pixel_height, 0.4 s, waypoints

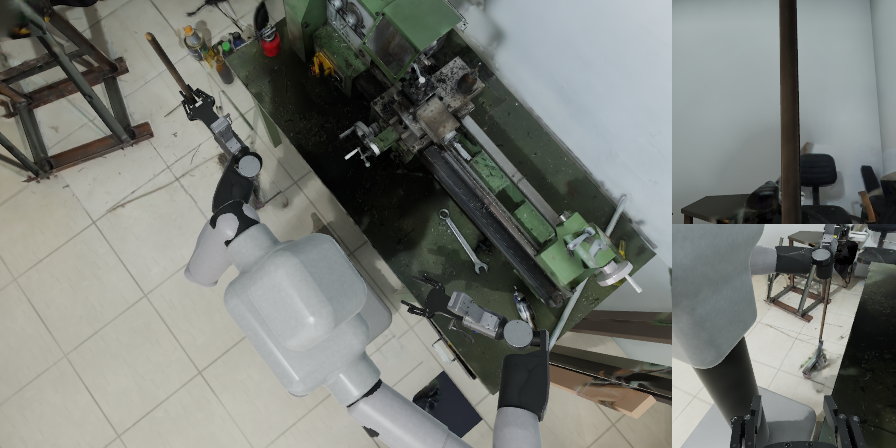R 189 1125 26, -83 42 38, 45 7 89, 59. L -406 1150 564, -64 -24 73, 75 1 66, 18. Camera 1329, 0 99 17, 100 0 0

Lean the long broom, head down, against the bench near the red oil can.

R413292204500500500501 L218069161491500509482
